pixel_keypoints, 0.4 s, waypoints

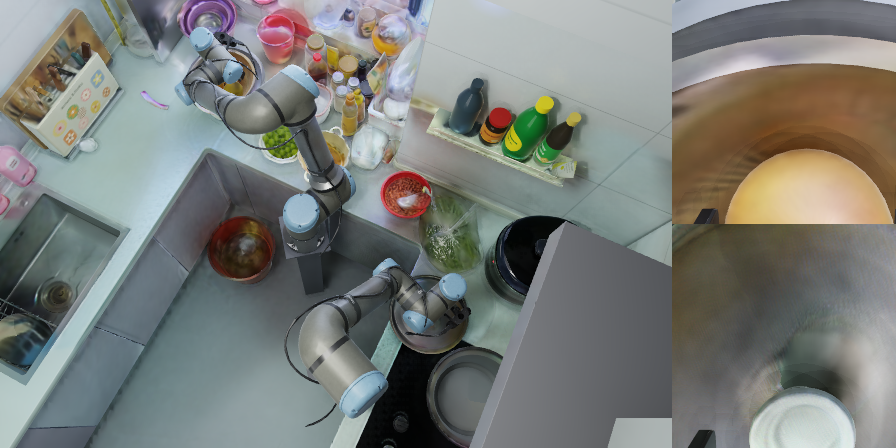R 315 282 1763, -3 38 93, -77 58 -26, 88. L -400 -562 2020, 13 10 99, 93 34 -15, 88. Camera 1824, 0 -34 -94

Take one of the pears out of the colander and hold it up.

R602614500605613499584641501 L384260500403282501387275498
